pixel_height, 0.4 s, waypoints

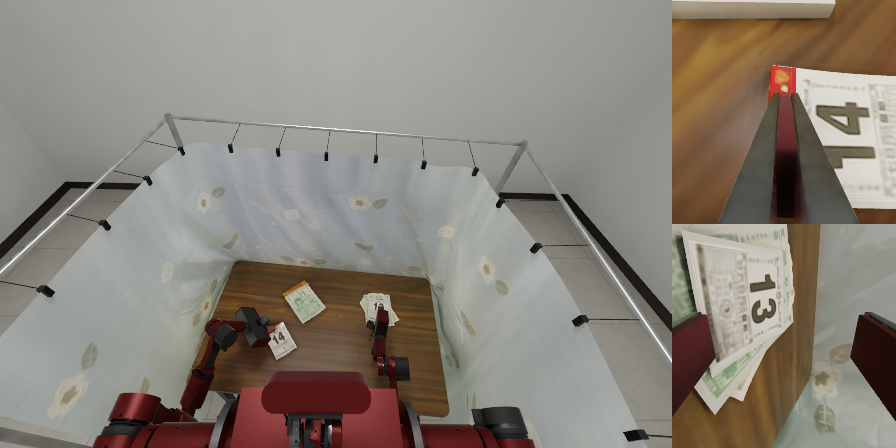R 228 1163 564, 15 48 86, 8 -88 48, 69. L -230 1178 519, 53 77 36, 58 -1 -82, 0. Camera 1236, 2 72 69, 100 -3 0

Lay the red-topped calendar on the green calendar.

R380317106500500500501 L272327059497495497500
